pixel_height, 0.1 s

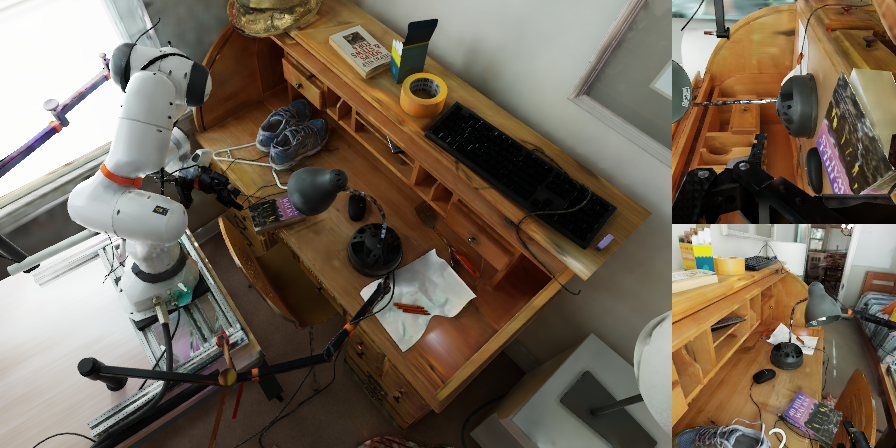R -299 1194 774, 84 8 -54, -8 100 3, 89. Camera 1446, 0 86 50, 100 0 0

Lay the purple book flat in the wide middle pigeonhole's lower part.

R243205228502498499499
